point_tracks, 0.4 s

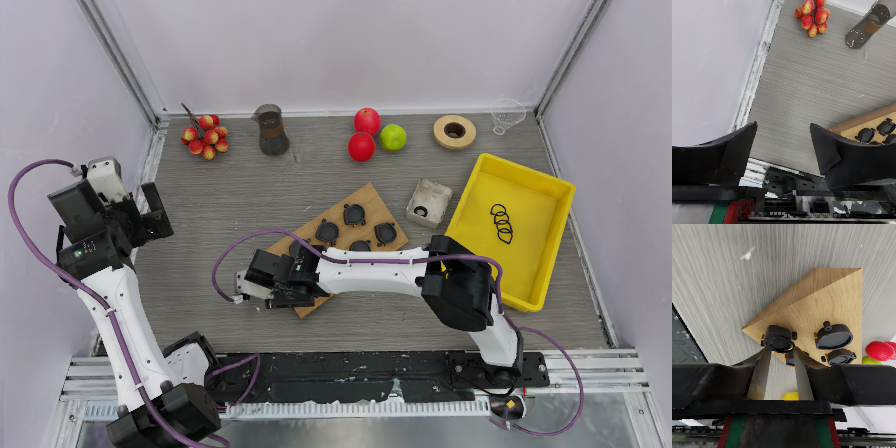R -76 137 938, -24 18 95, -6 -98 17, 36. L -379 3 813, -19 -33 92, 95 -29 9, 84. Camera 951, -2 -50 -87
0: (311.9, 283.3, 0.823)
1: (302.6, 298.5, 0.933)
2: (301.3, 272.9, 0.943)
10: (121.7, 249.5, 0.703)
11: (165.9, 217.4, 0.818)
12: (112.3, 233.4, 0.809)

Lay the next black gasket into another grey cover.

0: (314.3, 285.7, 0.830)
1: (306.0, 299.6, 0.941)
2: (304.9, 277.3, 0.950)
